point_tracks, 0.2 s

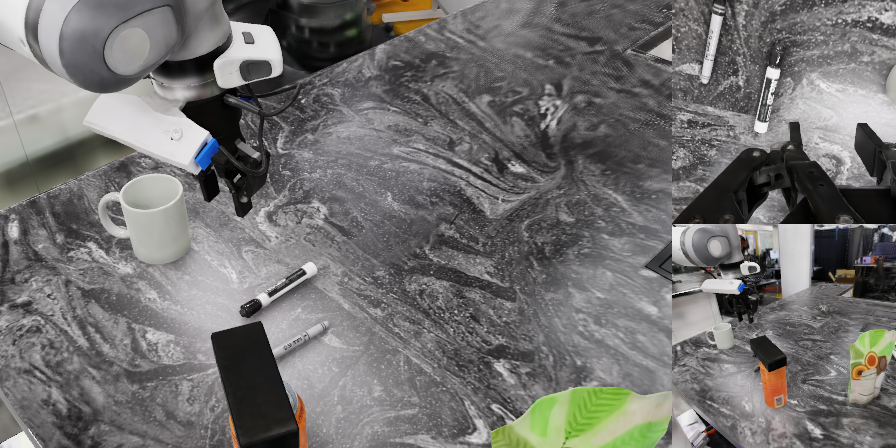R -128 -31 807, 6 68 73, -84 -36 41, 45. Camera 650, 0 -76 -65
0: (206.2, 116.2, 0.720)
1: (248.3, 207.5, 0.794)
2: (205.4, 188.7, 0.820)

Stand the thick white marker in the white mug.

0: (224.6, 182.5, 0.728)
1: (270.0, 266.9, 0.799)
2: (234.3, 240.3, 0.835)
